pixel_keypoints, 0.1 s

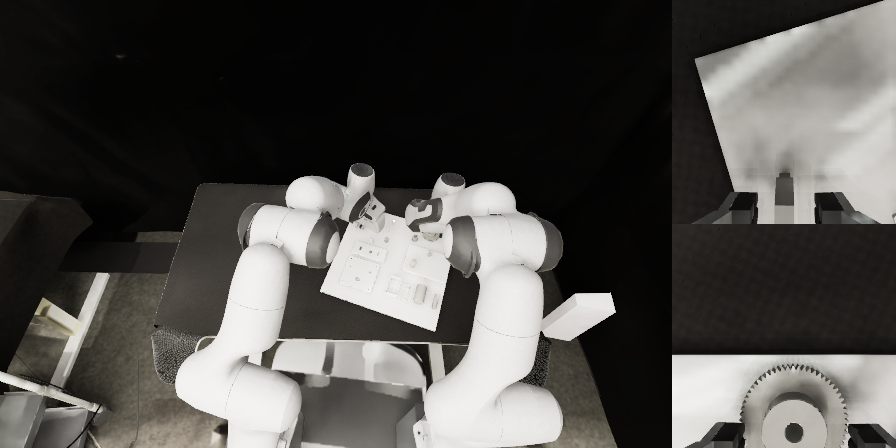R 343 29 1348, -1 57 82, 94 29 -19, 56. L 77 -3 1370, -1 57 82, 80 50 -34, 31. Camera 1152, 1 -57 -82

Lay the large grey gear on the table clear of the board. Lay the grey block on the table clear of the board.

R603481503583505504607516502 L523467500529504499514492501
